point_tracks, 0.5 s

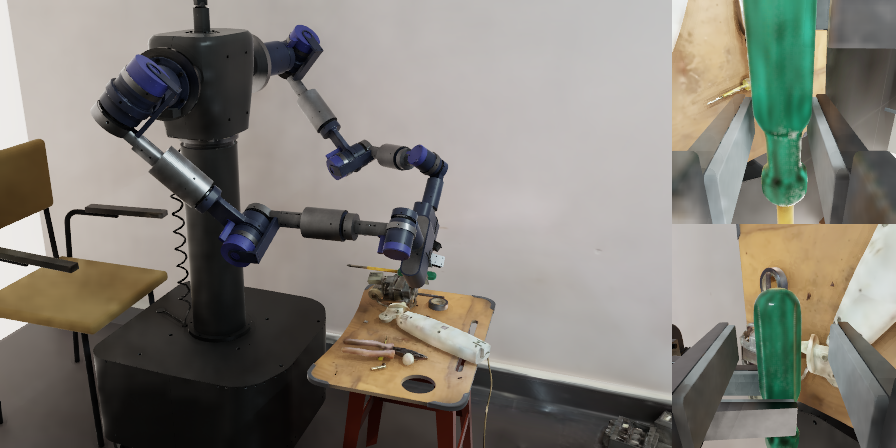R 233 125 1797, 27 46 85, -25 88 -40, 41. L 203 126 1836, -27 90 -35, -29 -42 -86, 23. Camera 937, 0 -94 -34
0: (418.7, 252.9, 1.695)
1: (428.9, 261.9, 1.809)
2: (424.2, 283.5, 1.785)
10: (423.4, 230.7, 1.878)
11: (411.6, 268.9, 1.817)
12: (414.7, 274.8, 1.855)

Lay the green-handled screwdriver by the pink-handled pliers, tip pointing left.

0: (418.4, 253.9, 1.699)
1: (428.8, 262.8, 1.813)
2: (424.4, 284.2, 1.789)
10: (423.4, 230.7, 1.878)
11: (412.0, 269.8, 1.823)
12: (414.3, 273.9, 1.849)
